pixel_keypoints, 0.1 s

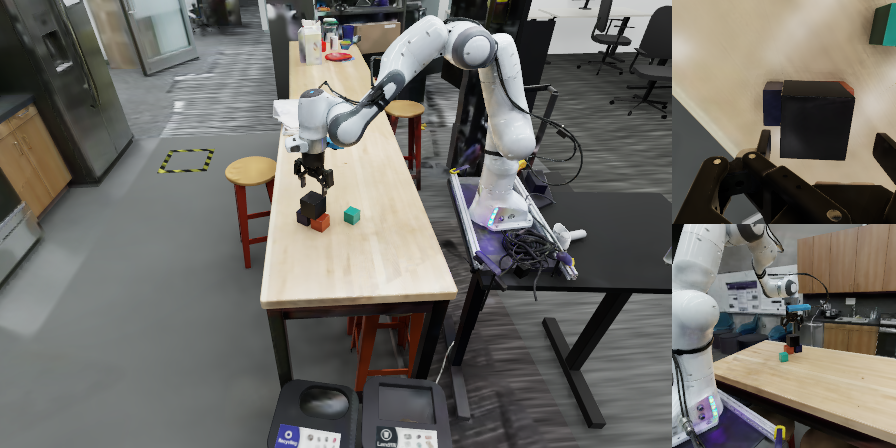R -77 -113 1301, -2 78 63, 82 37 -44, 88. Camera 873, 0 -78 -63

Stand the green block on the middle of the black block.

R506409516493445518521461513
